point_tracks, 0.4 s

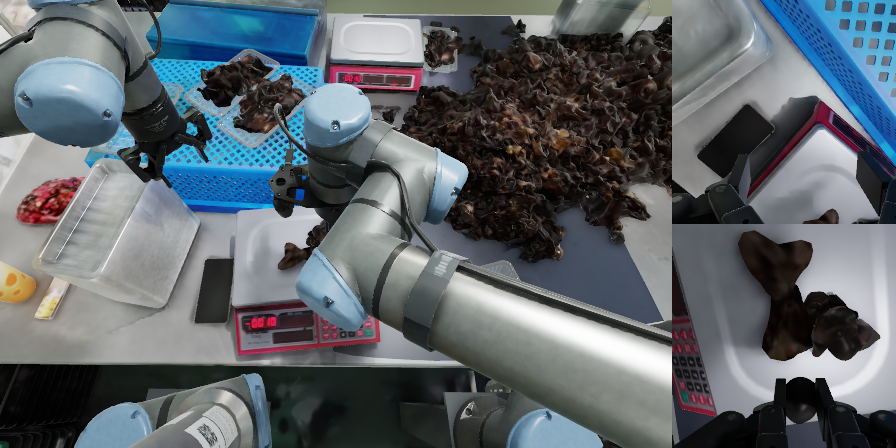R 0 20 628, -1 47 88, 6 -88 47, 21. L -276 -98 595, -1 47 88, 68 -64 35, 74. Camera 759, 0 -46 -89
0: (336.2, 201.9, 0.522)
1: (335.2, 244.2, 0.618)
2: (336.4, 225.1, 0.637)
10: (154.2, 121.8, 0.489)
11: (207.0, 155.9, 0.611)
12: (163.9, 185.9, 0.579)

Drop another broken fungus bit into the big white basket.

0: (422.7, 199.5, 0.522)
1: (408.0, 237.2, 0.624)
2: (407.5, 228.0, 0.633)
10: (227.9, 171.9, 0.503)
11: (257.0, 191.2, 0.630)
12: (234.7, 231.8, 0.588)
